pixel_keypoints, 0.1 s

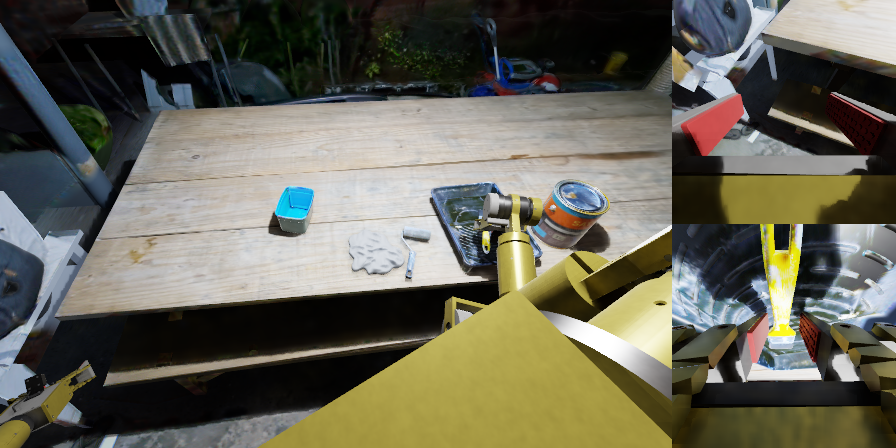R 490 18 1037, 18 13 98, -96 -18 20, 34. L -642 357 760, -37 -3 93, 88 -35 33, 83. Base. Head -30 48. Camera 859, 0 -65 -76

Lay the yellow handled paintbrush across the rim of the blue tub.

R662502502660512501639507503 L207765500256708500206741500 B500500500 E500500
